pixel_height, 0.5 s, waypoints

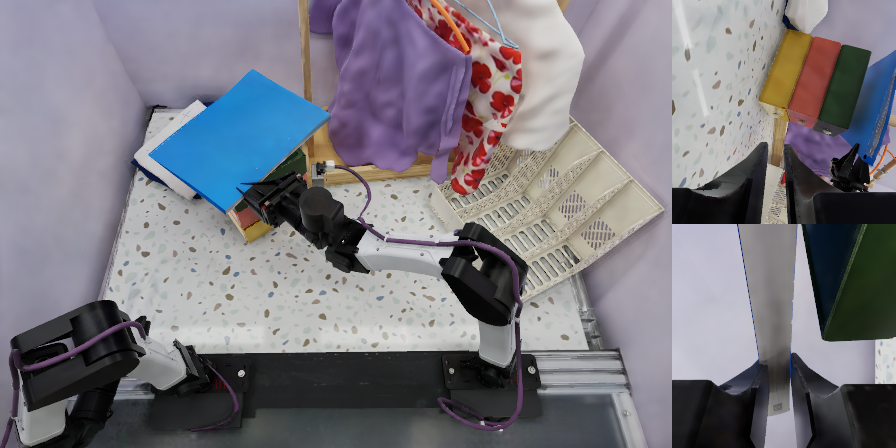R -173 710 463, -71 5 70, 3 100 -3, 17. L -383 853 234, -5 34 94, -13 -93 33, 14. Camera 973, 1 88 48, 100 -1 0

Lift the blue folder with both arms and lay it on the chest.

R245194239500499501483 L140324120500500500499
